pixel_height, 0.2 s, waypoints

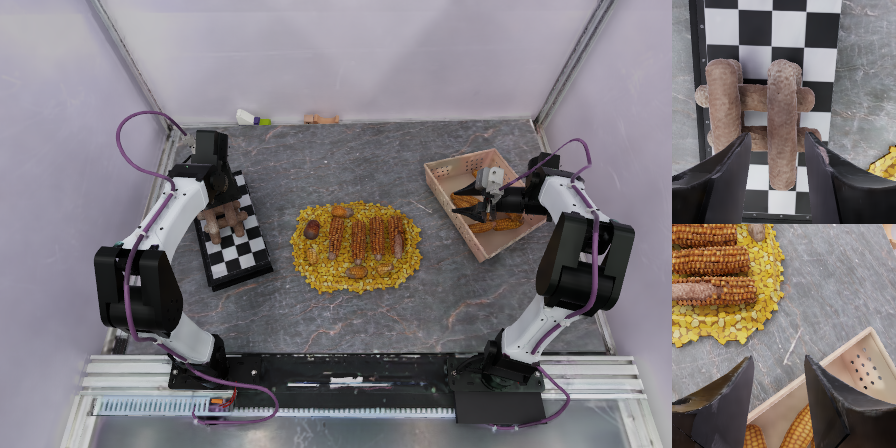R 250 810 513, -91 30 29, 20 -30 93, 37. L -304 815 539, -24 81 54, 92 2 39, 36. Camera 959, -3 87 49, 100 4 0

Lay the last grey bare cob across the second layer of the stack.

R457201149500500500501 L218189187502500500499
